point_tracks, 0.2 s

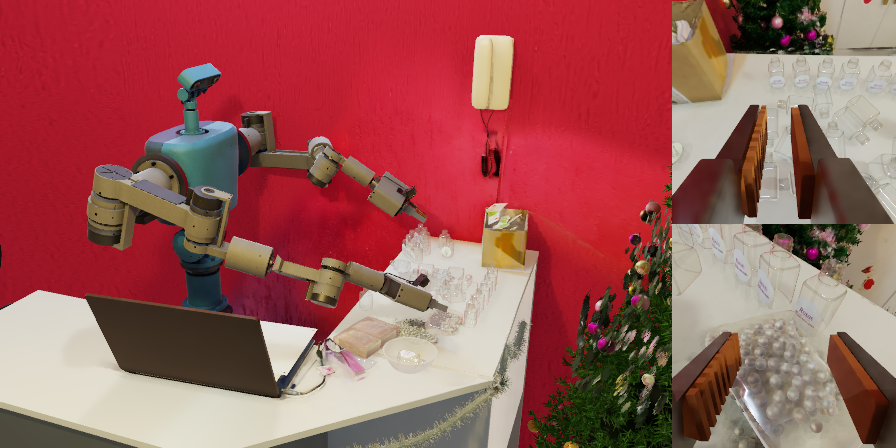R 244 195 1708, 85 35 39, 36 15 -92, 40. L 233 -19 1921, 82 58 0, -27 39 -88, 10. Camera 821, 0 -94 -34
0: (396.6, 289.4, 1.662)
1: (431.7, 302.0, 1.735)
2: (443.8, 308.3, 1.681)
10: (385.8, 191.2, 1.920)
11: (421.2, 219.0, 1.908)
12: (423.1, 214.7, 1.934)

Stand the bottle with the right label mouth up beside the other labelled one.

0: (396.7, 289.3, 1.661)
1: (431.8, 302.0, 1.735)
2: (443.7, 308.2, 1.681)
10: (385.4, 191.7, 1.921)
11: (419.8, 220.6, 1.911)
12: (423.0, 214.8, 1.934)
